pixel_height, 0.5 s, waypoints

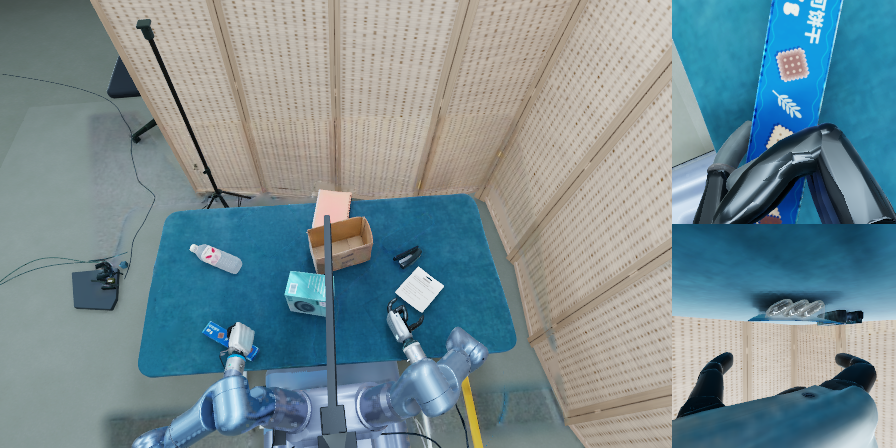R 243 1303 477, 58 31 75, -79 0 61, 99, tips 10 72 135, 5 156 140, -8 83 87, -26 81 81, -40 82 67. L -372 1345 368, -35 94 0, 29 10 95, 41, tips 16 97 112, 33 130 134, 33 87 88, 41 86 64, 54 83 52. Camera 1383, -1 84 54, 100 1 0

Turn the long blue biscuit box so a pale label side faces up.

R409308079500500500504t500501500 L235344035505511476521t501496505i500507501
